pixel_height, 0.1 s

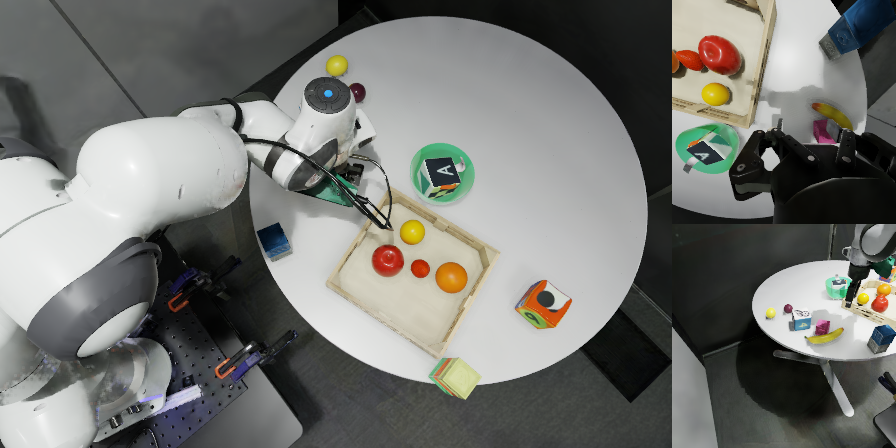R -23 926 392, -1 100 2, -96 -2 29, 78. Camera 1063, -1 95 30, 100 1 0

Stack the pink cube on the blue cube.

R322168129498498498499
